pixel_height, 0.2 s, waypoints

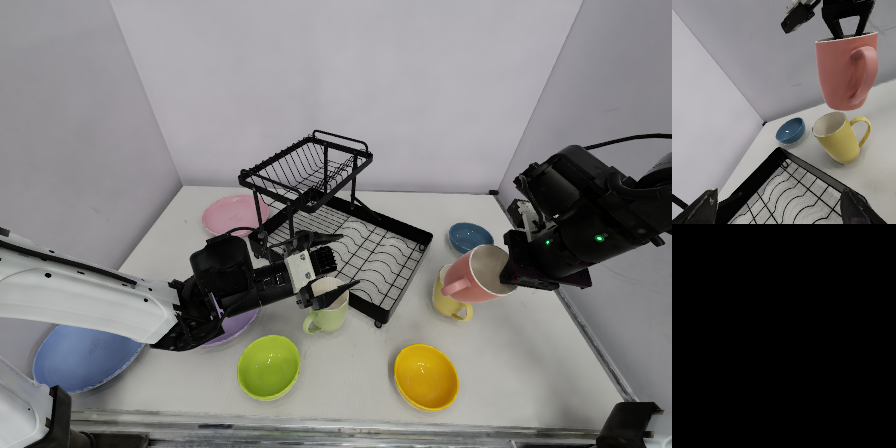R 280 366 295, -8 93 36, -99 -12 10, 6. L 18 361 325, 92 -1 40, 33 56 -76, 76. Camera 591, 1 66 76, 100 -1 0

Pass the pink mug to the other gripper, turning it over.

R484254247520507511494 L358260240505508500499
